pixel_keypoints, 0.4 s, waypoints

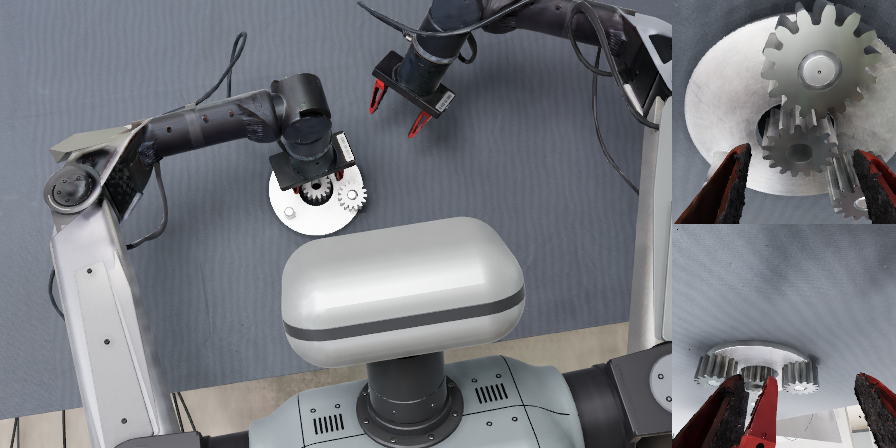R 80 -147 1275, -30 55 78, 81 58 -10, 55. L -26 -58 1306, 6 33 94, 94 -34 6, 55. Camera 1314, 0 -17 -99

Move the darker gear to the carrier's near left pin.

R589256500534320500580368500 L474394511505430510456457510
